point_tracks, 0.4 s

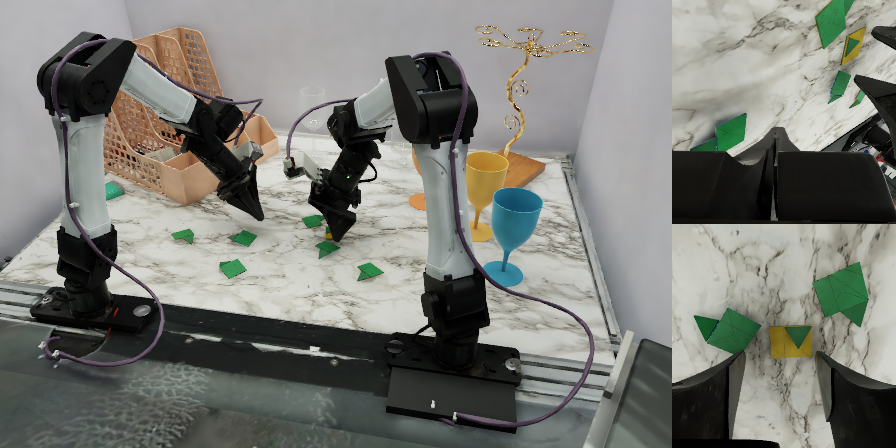R -1 0 1166, -45 72 52, 2 -58 82, 62. L -158 -23 1166, 61 66 44, 79 -47 -39, 0. Camera 687, 0 -83 -56
0: (363.5, 179.0, 1.104)
1: (334.9, 235.9, 1.133)
2: (335.7, 212.6, 1.200)
10: (217.7, 171.3, 1.113)
11: (262.3, 210.3, 1.162)
12: (255.1, 215.0, 1.170)

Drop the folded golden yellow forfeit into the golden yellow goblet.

0: (360.9, 173.4, 1.103)
1: (333.8, 230.6, 1.135)
2: (334.1, 206.8, 1.201)
10: (201.8, 167.1, 1.097)
11: (249.0, 206.2, 1.143)
12: (241.9, 211.2, 1.151)
